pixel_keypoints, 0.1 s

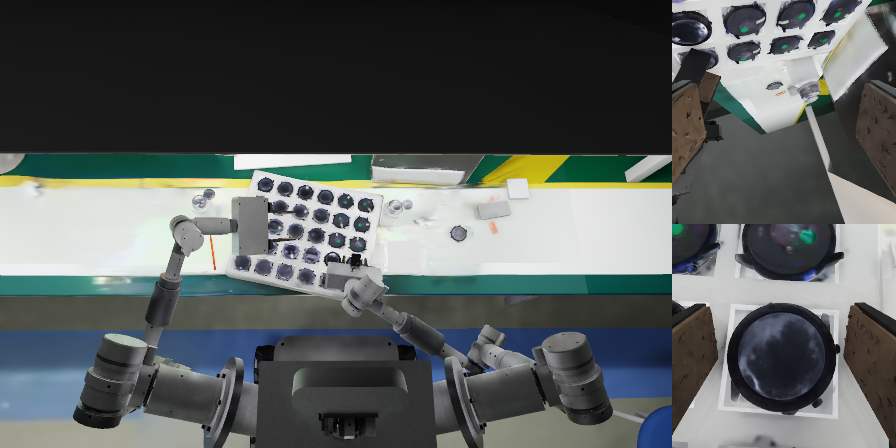R 54 113 1335, 6 -27 96, 99 13 -2, 55. L -126 5 1238, 81 0 59, -1 -100 2, 64. Camera 1369, 2 -32 -95

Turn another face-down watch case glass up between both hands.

R518580500504554500532560500 L414503500454482500455524500
